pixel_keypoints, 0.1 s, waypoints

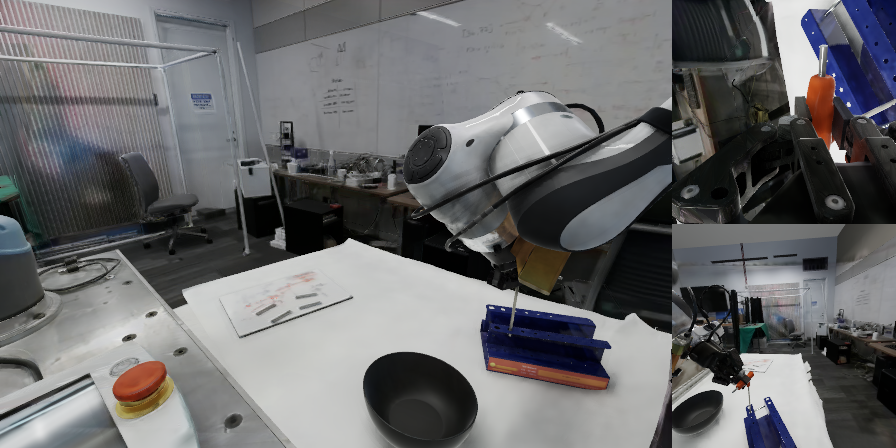R 332 76 559, 69 44 57, -51 86 -6, 21. Camera 472, -2 -95 -32

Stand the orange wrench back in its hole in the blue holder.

R665541511695574509690589512
